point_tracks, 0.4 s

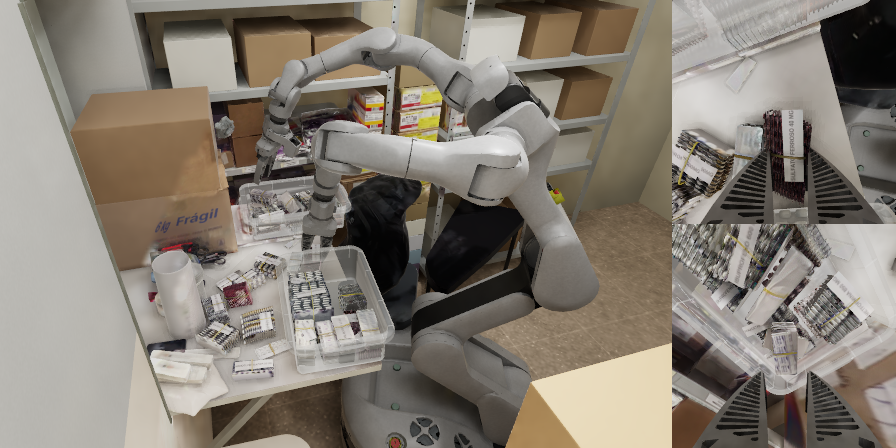R -261 -168 1583, -32 69 65, -41 52 -75, 55. L -70 105 1431, -15 77 62, 99 12 9, 44. Camera 932, 0 -83 -56
0: (269.9, 149.6, 1.505)
1: (267.7, 172.1, 1.611)
2: (256.5, 181.3, 1.555)
10: (318.8, 228.0, 1.356)
11: (324.0, 257.8, 1.434)
12: (304.0, 255.6, 1.428)

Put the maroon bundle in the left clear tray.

0: (269.8, 149.6, 1.505)
1: (267.7, 172.0, 1.611)
2: (256.4, 181.4, 1.554)
10: (320.5, 218.7, 1.355)
11: (324.9, 248.9, 1.432)
12: (306.5, 246.9, 1.427)
